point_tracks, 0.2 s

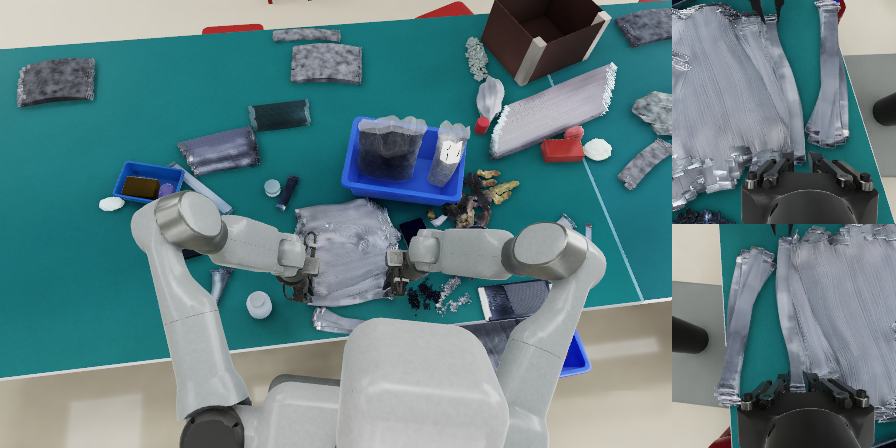R 138 193 1413, -26 45 85, -5 -89 46, 21. L -69 206 1394, 21 46 86, -11 89 -45, 21. Camera 1384, 2 -45 -89
0: (400.6, 276.9, 1.310)
1: (385.7, 299.1, 1.403)
2: (384.4, 285.4, 1.422)
10: (299.5, 282.4, 1.291)
11: (310.1, 305.0, 1.385)
12: (312.1, 291.1, 1.404)

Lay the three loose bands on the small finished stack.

0: (400.3, 276.3, 1.311)
1: (385.3, 298.4, 1.404)
2: (384.1, 285.0, 1.422)
10: (300.8, 282.5, 1.295)
11: (311.2, 305.1, 1.389)
12: (313.3, 291.4, 1.407)
